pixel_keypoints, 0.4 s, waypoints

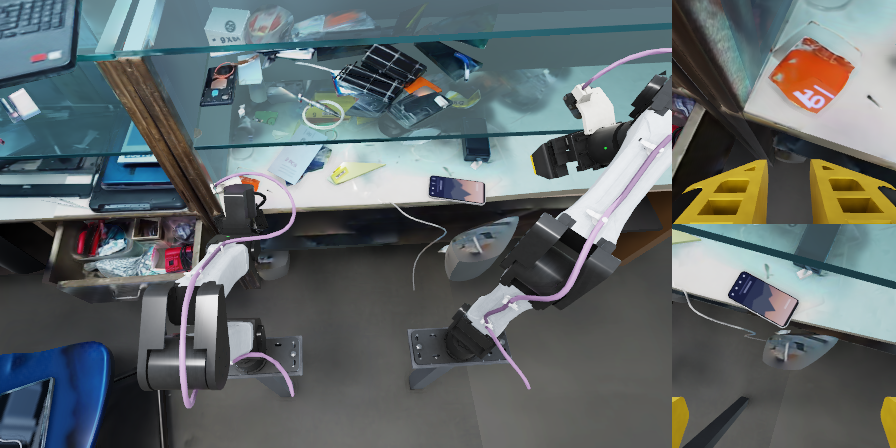R 407 -124 701, -16 -3 99, 95 -29 15, 93. L -227 -31 921, -28 -33 90, 93 -34 16, 18. Camera 1261, -2 -49 -87

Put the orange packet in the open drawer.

R783379501698409501752384501 L409492551415461541402466544
